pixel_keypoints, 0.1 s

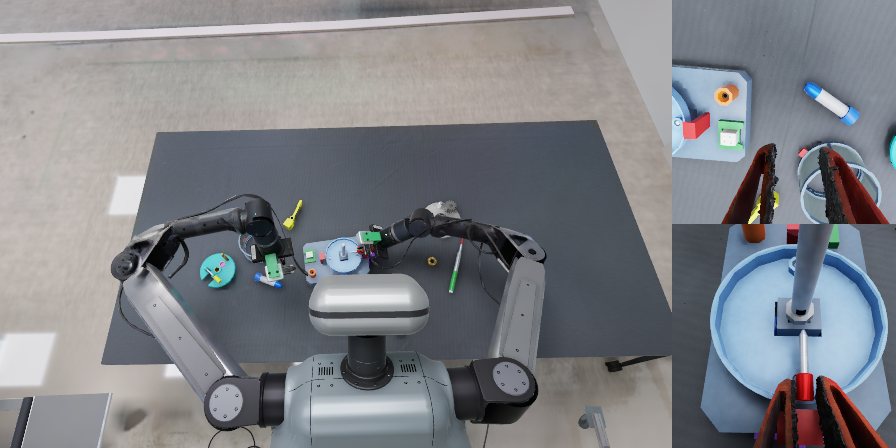R 79 84 1160, -68 38 62, -14 -91 39, 8. L -163 106 1019, 5 53 85, -98 20 -7, 23. Camera 1189, -2 -40 -92

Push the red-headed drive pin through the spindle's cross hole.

R552520503524544504524537501 L434525500436558500449554500
